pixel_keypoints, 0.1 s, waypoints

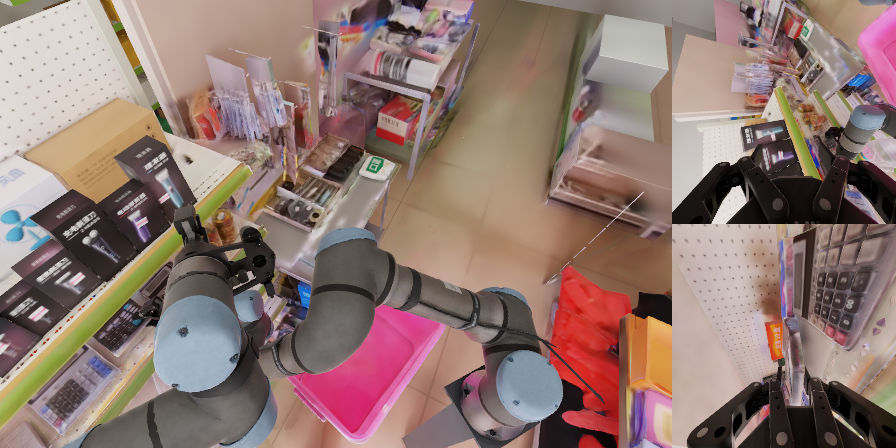R -501 246 876, -97 17 19, 25 72 65, 33. L -232 28 589, -34 -28 90, 22 90 37, 86. Camera 1186, 0 -61 -79

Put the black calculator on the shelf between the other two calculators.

R348634501302635505313648496 L368564500379561498356484501
